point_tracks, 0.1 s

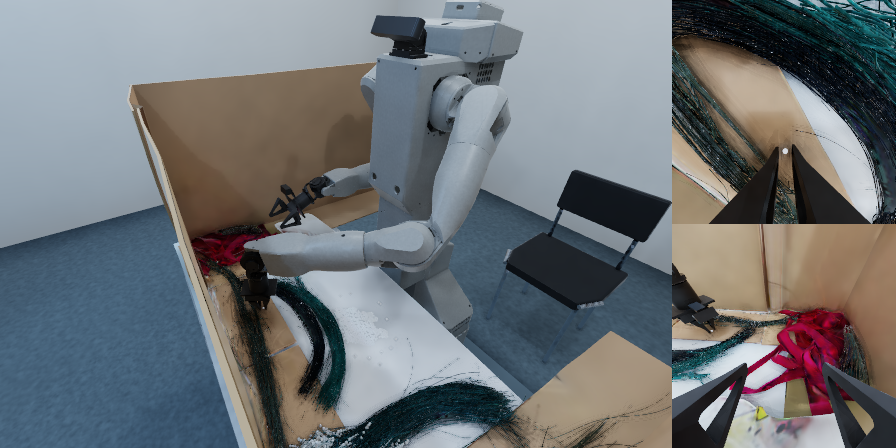R -223 -15 1240, -76 61 -23, -58 -46 68, 89. L -232 262 1040, -1 81 59, 100 -1 3, 15. Camera 821, 0 -83 -56
0: (302.1, 201.2, 1.268)
1: (284.1, 226.7, 1.203)
2: (271.1, 213.7, 1.277)
10: (258.1, 279.4, 0.969)
11: (268.6, 306.0, 1.040)
12: (257.6, 306.2, 1.039)

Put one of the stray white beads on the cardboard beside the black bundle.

0: (302.1, 201.2, 1.268)
1: (284.2, 226.7, 1.204)
2: (271.1, 213.8, 1.277)
10: (257.4, 277.1, 0.962)
11: (268.4, 303.9, 1.033)
12: (257.0, 304.2, 1.032)
